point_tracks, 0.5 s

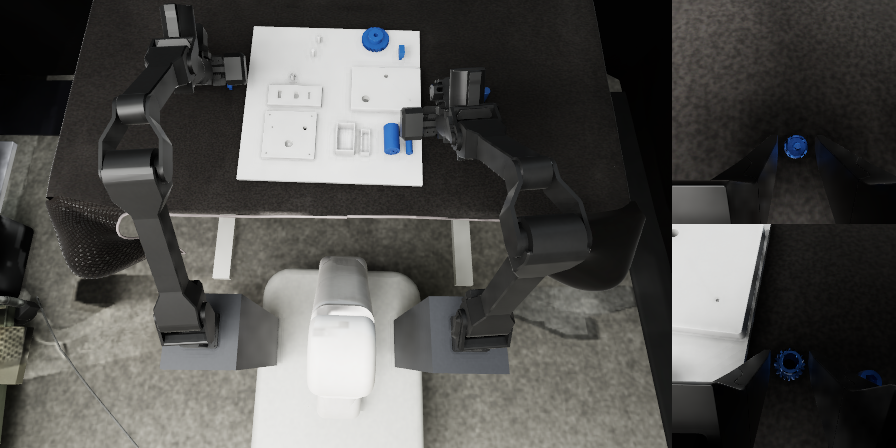R 217 -225 917, -4 -37 93, 100 -6 2, 26. L -280 -333 964, -1 -27 96, 100 -5 0, 24. Camera 838, 0 -29 -96
0: (455.9, 126.3, 0.805)
1: (428.3, 117.7, 0.916)
2: (449.9, 116.5, 0.917)
10: (193.3, 69.8, 0.849)
11: (219.6, 73.0, 0.964)
12: (199.7, 73.9, 0.964)

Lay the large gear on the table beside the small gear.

0: (441.0, 92.3, 0.790)
1: (412.4, 85.7, 0.898)
2: (435.7, 83.5, 0.900)
10: (188.8, 69.6, 0.780)
11: (219.7, 81.6, 0.899)
12: (198.5, 85.2, 0.900)
